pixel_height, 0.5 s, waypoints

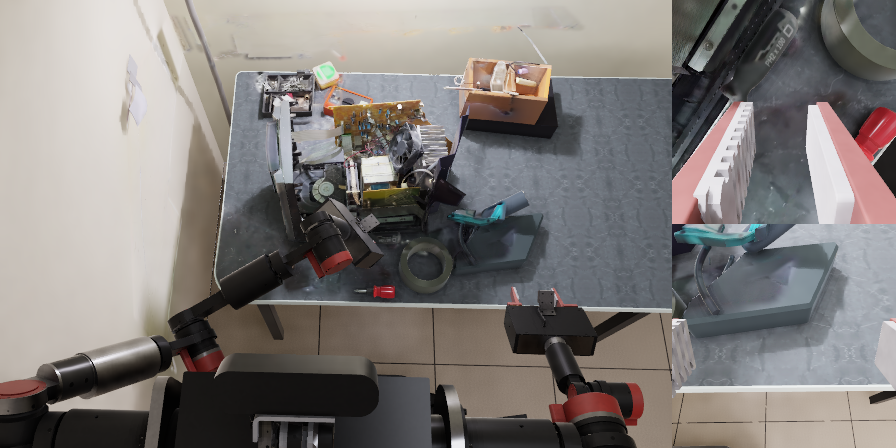R 376 1182 339, 4 65 76, 100 -2 -4, 70. L 51 1238 479, 33 91 25, 59 0 -81, 19. Camera 1383, -1 92 38, 100 1 0

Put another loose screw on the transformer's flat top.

R534295201500500500500 L357244114514555523501
